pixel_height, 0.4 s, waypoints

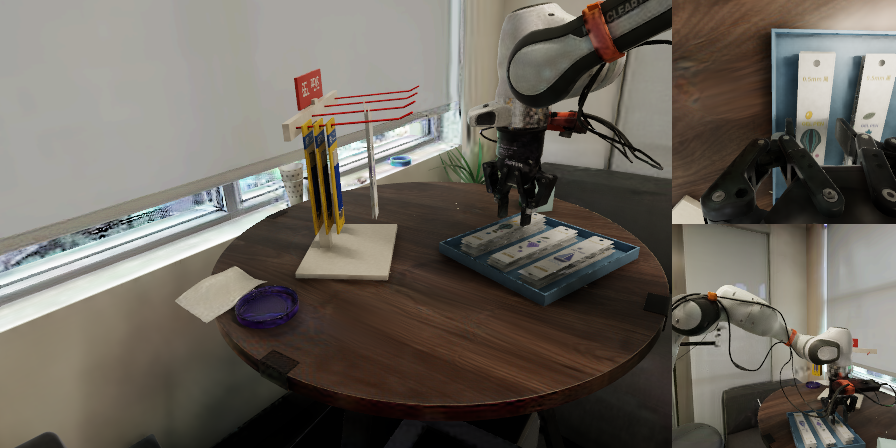R 297 339 756, -1 100 1, 51 1 -86, 47. Camera 386, -4 39 92, 100 9 0

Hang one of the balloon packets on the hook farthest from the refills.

R513219041500500500499
